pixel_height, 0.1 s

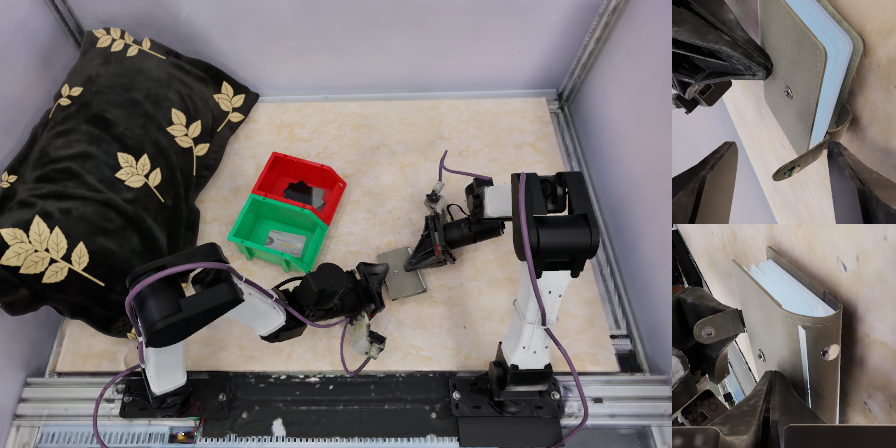R 117 923 426, -89 45 -6, 45 89 1, 0. L 50 903 388, 82 46 33, -43 89 -17, 46. Camera 953, -4 87 49, 100 4 0

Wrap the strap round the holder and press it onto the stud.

R410264026501499498500 L388269069501497498501
